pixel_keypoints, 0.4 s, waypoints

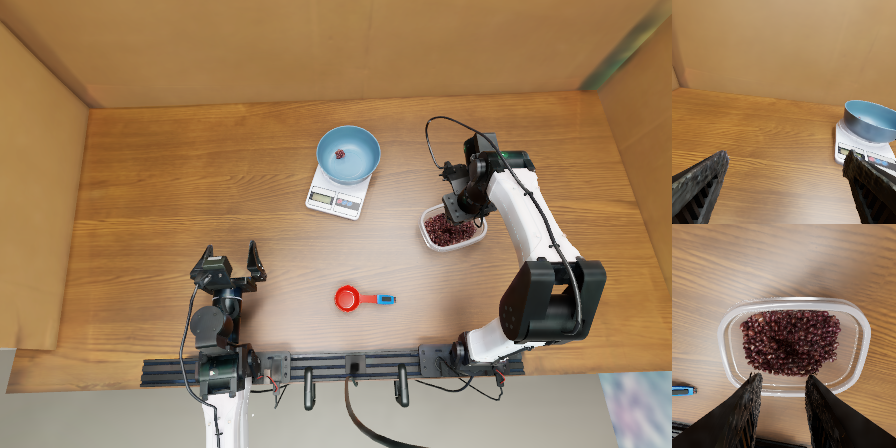R 285 -19 831, 1 31 95, 95 -30 9, 31. L -225 54 753, -5 -91 42, 99 -10 -9, 89. Camera 908, -2 -34 -94

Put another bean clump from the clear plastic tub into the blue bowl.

R645468502616504499636493500 L392620500
